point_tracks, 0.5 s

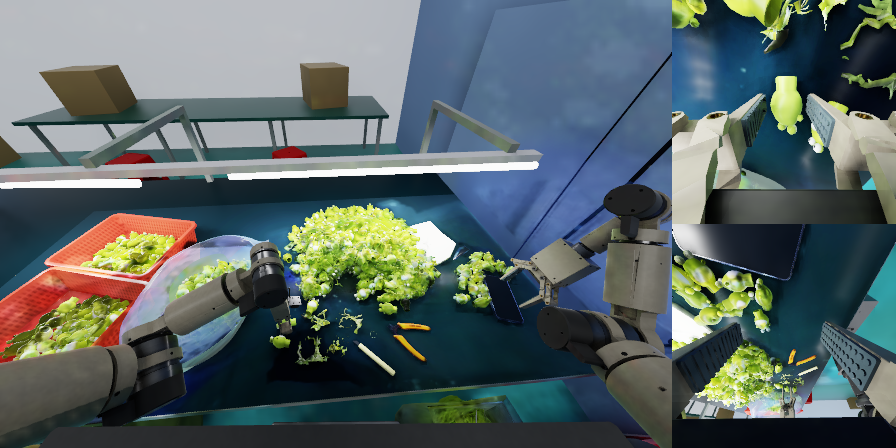R 493 193 611, -37 70 60, 2 66 -75, 76. L -149 298 658, 0 75 66, 31 62 -72, 43. Base. Head 0 41. Camera 679, 0 -75 -66
0: (553.7, 267.9, 0.539)
1: (501.7, 278.5, 0.647)
2: (523.3, 309.1, 0.575)
10: (279.8, 302.2, 0.579)
11: (288.1, 333.1, 0.635)
12: (285.0, 313.3, 0.680)
base: (0.000, 0.000, 0.000)
head: (0.001, 0.719)

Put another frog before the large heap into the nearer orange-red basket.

10: (279.8, 302.3, 0.579)
11: (287.5, 329.2, 0.644)
12: (285.5, 316.8, 0.672)
